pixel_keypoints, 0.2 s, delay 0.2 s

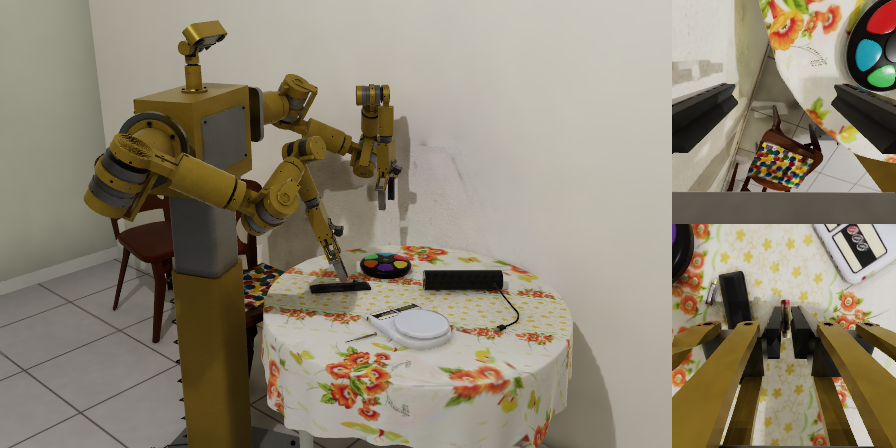R 19 144 1926, 36 88 30, -4 34 -94, 9. L 170 -59 2296, 4 94 35, -35 34 -87, 91. Camera 875, 0 -94 -34

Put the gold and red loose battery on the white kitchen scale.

R522535452537587456539592460 L550422500546482500555466500
